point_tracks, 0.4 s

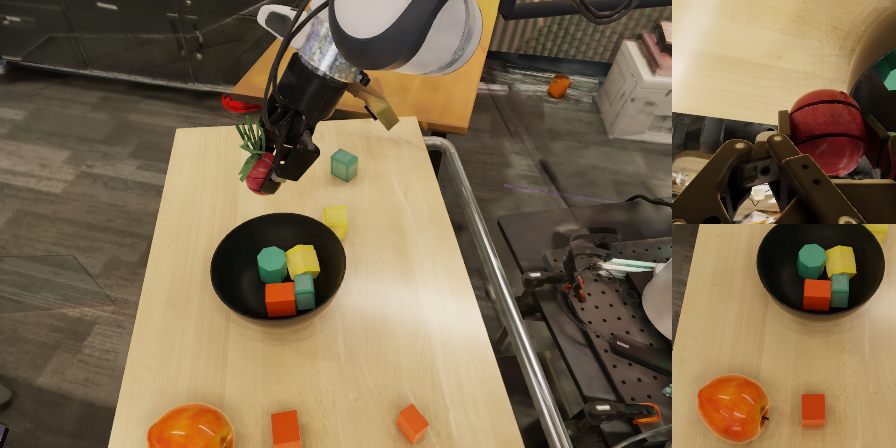R -97 -67 651, -49 71 50, 35 69 -63, 52. Camera 552, 0 -66 -75
0: (305.0, 99.5, 0.591)
1: (257.5, 158.2, 0.674)
2: (271.0, 191.3, 0.629)

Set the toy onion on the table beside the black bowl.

0: (306.2, 120.0, 0.651)
1: (264.2, 174.7, 0.726)
2: (266.3, 188.8, 0.705)
